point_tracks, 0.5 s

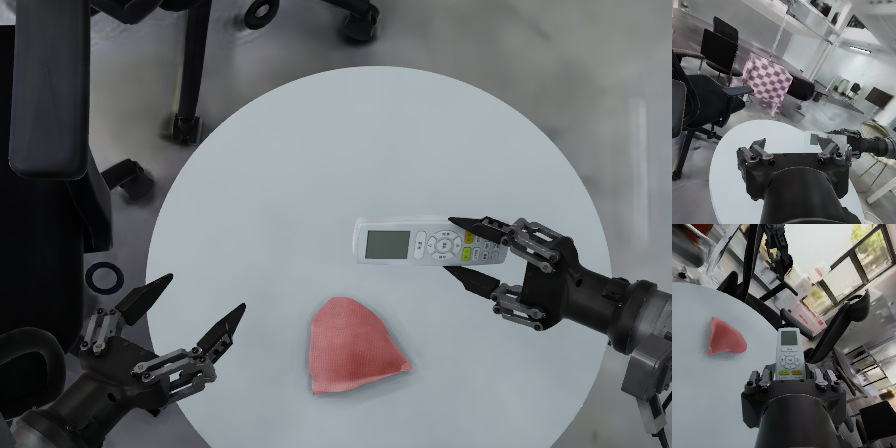R 116 20 976, -83 -34 45, 7 -85 -52, 51. L -117 61 889, 58 -62 52, 78 26 -57, 90. Camera 1051, 0 -31 -95
0: (570.0, 291.1, 0.922)
1: (450.4, 275.2, 0.995)
2: (460.2, 213.7, 0.958)
10: (109.1, 389.3, 0.826)
11: (249.5, 312.0, 0.858)
12: (161.6, 275.3, 0.920)

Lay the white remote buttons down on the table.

0: (595.8, 307.0, 0.911)
1: (466.5, 283.2, 0.952)
2: (466.4, 270.0, 0.927)
10: (181.7, 413.1, 0.865)
11: (324.3, 364.1, 0.848)
12: (268.3, 304.2, 0.934)
